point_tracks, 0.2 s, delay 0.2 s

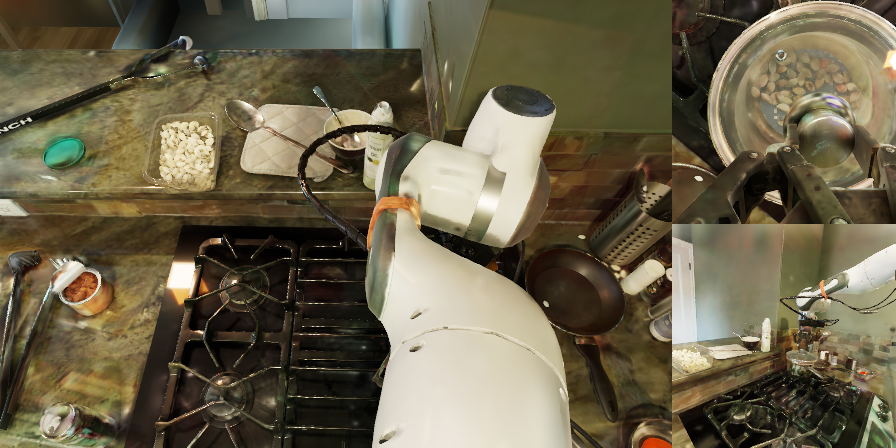R 198 53 751, -1 55 84, -70 -60 39, 44. Camera 875, -1 -54 -84
0: (467.4, 215.8, 0.650)
1: (464.1, 266.1, 0.739)
2: (434.9, 243.2, 0.763)

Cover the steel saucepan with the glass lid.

0: (466.8, 213.6, 0.659)
1: (468.4, 267.2, 0.743)
2: (431.9, 237.6, 0.776)
